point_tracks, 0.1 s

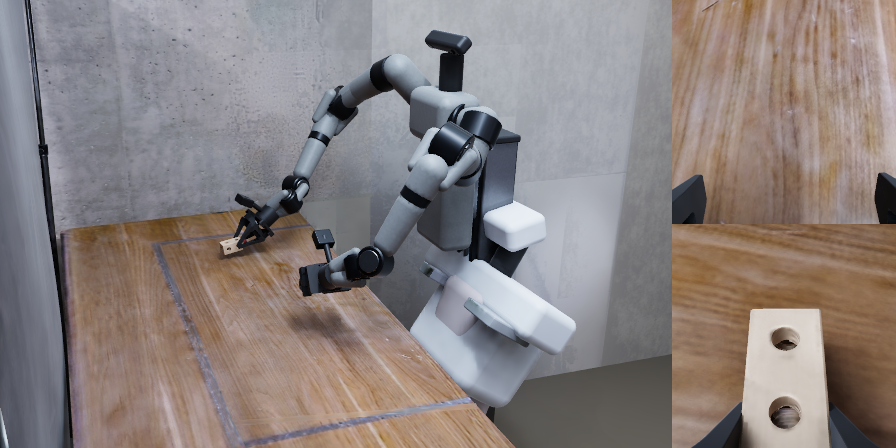R -278 53 2143, -71 68 -17, -50 -33 80, 30. L -48 140 1775, -37 23 90, 91 -8 40, 69. Camera 824, 0 -94 -34
0: (269.0, 214.1, 2.164)
1: (241.8, 245.7, 2.124)
2: (234.8, 239.6, 2.163)
10: (334.5, 274.6, 1.667)
11: (333.0, 281.2, 1.793)
12: (298.0, 285.5, 1.757)

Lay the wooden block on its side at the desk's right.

0: (269.4, 218.8, 2.166)
1: (237.4, 245.9, 2.140)
2: (235.2, 243.5, 2.157)
10: (334.5, 274.6, 1.667)
11: (333.2, 281.2, 1.793)
12: (297.9, 285.6, 1.757)
